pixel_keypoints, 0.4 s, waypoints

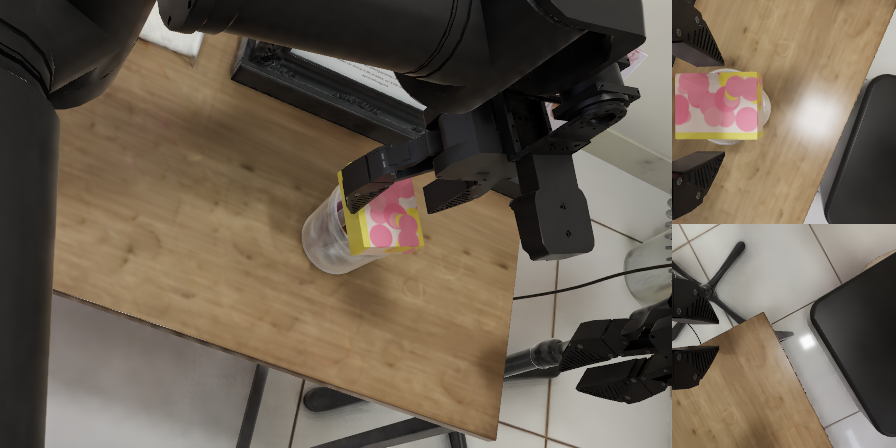R 234 137 739, -44 31 84, -68 -72 -8, 21. L 50 -22 728, -44 32 84, -89 1 -46, 80. Camera 715, 43 -32 -84

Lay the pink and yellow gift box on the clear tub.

R847680500757735500733694501 L572304408447395419554401426
